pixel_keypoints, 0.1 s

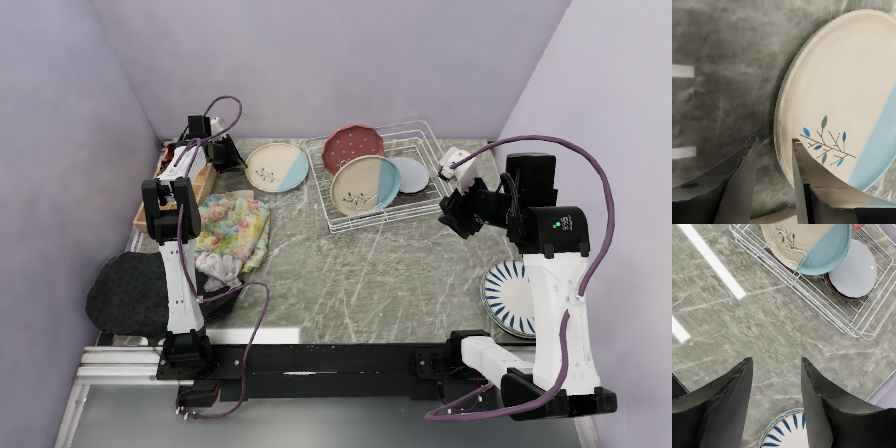R 221 -29 736, -54 -21 82, 61 -77 20, 40. L -307 -187 1182, 30 -13 94, 89 -33 -33, 28. Camera 955, 2 -52 -85

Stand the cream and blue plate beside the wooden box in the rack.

R665497500601497499619460501 L385413506414408504400419507
